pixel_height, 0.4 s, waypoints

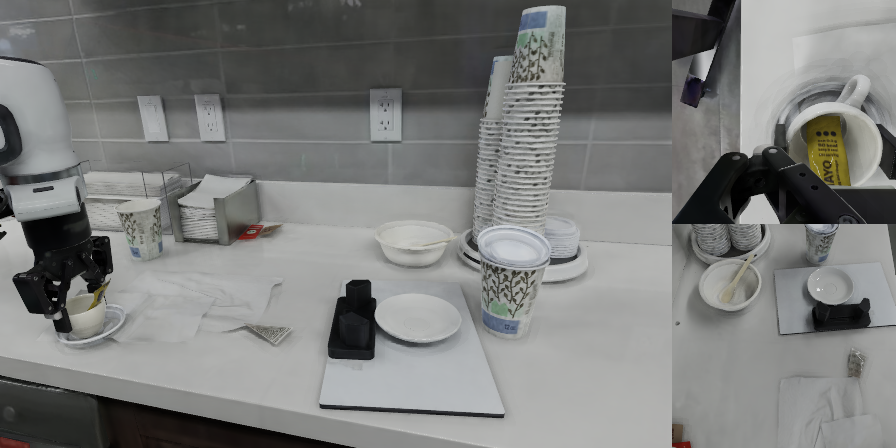R -384 316 530, 0 100 0, 20 0 98, 63. Camera 353, -1 34 94, 100 4 0

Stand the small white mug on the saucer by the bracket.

R078298064500500500460
